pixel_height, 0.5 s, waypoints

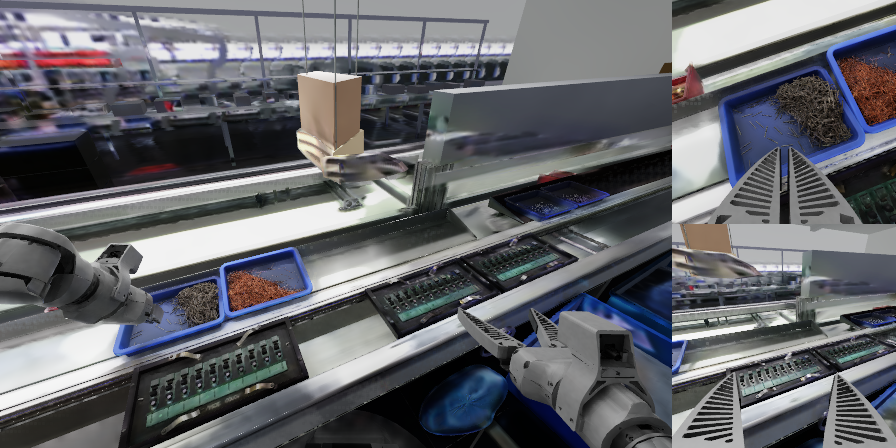R 291 409 327, 1 36 93, 100 1 -1, 119. L -415 507 403, -11 88 46, 99 9 6, 9. Base. Camera 595, 0 54 84, 100 1 0

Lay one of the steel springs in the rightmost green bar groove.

R497315186 L160319068479485488501
